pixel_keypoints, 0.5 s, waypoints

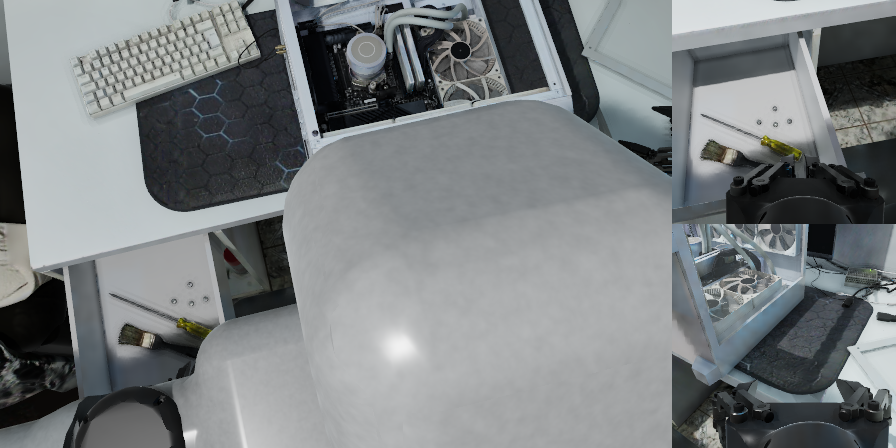R 518 -169 1000, -55 -42 72, 73 -67 16, 89. L -254 250 1035, -3 -35 93, 100 -4 2, 12. Camera 1056, 0 -25 -97

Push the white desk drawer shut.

L346849517357773511345777510
